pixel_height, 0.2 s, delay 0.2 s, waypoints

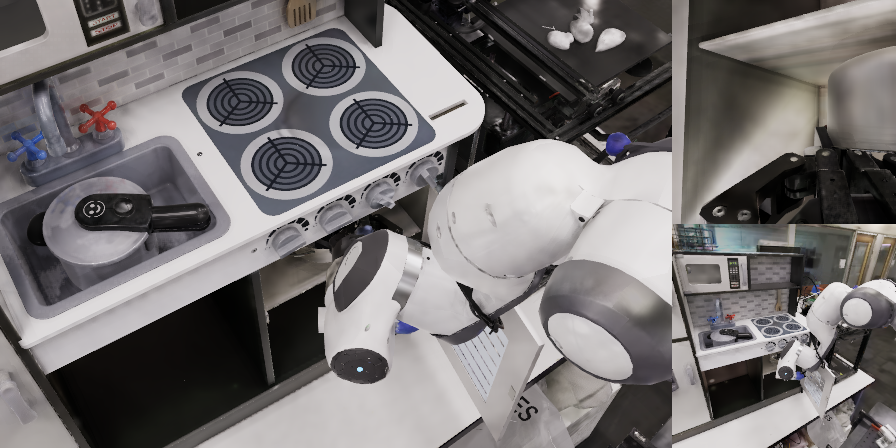R 33 1010 756, 1 36 93, -100 1 1, 5. Camera 1344, 0 81 59, 100 0 0

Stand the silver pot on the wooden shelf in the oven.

R351209319499497500495
